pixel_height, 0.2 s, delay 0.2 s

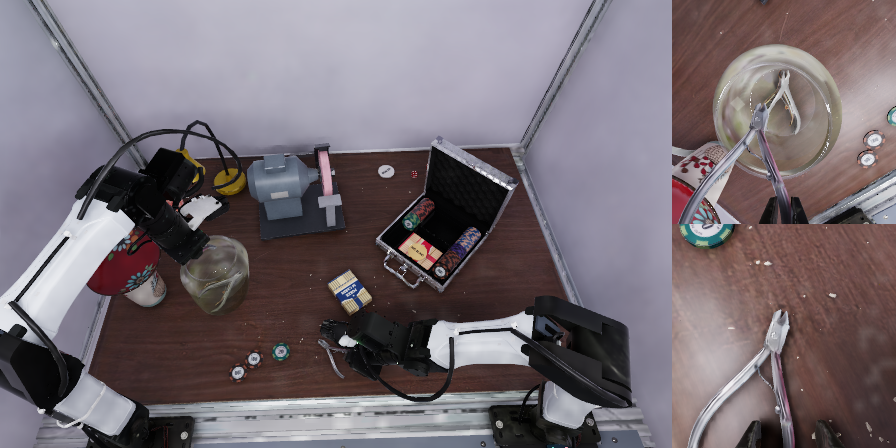R 16 868 245, -50 84 21, 38 0 92, 35. L -288 656 379, 6 99 15, 78 4 -63, 9. Camera 882, -2 83 56, 100 2 0

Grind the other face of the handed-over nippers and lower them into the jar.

R352352013500500498501 L208260178483498515491
